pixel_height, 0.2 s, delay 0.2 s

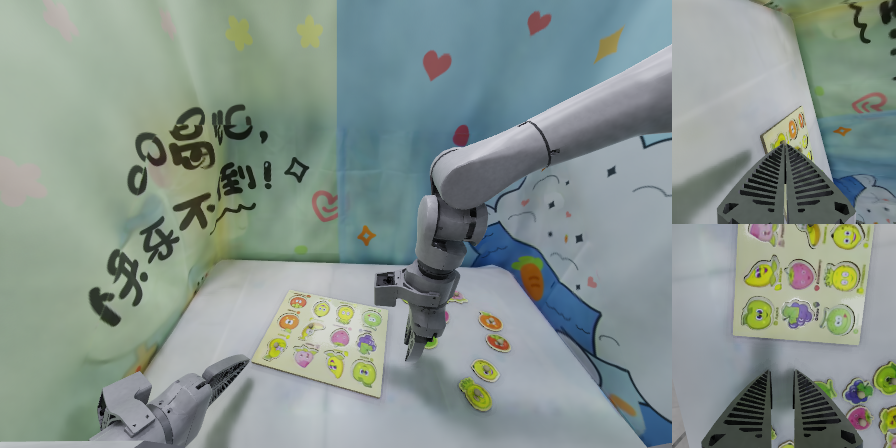R 163 528 308, 0 100 -1, 17 1 99, 32. L -196 515 275, 34 50 80, 35 -85 39, 0. Base. Camera 584, 0 54 84, 100 0 0

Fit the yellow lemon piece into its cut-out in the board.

R438353054500500500502 L242361069500500500500 B500500500
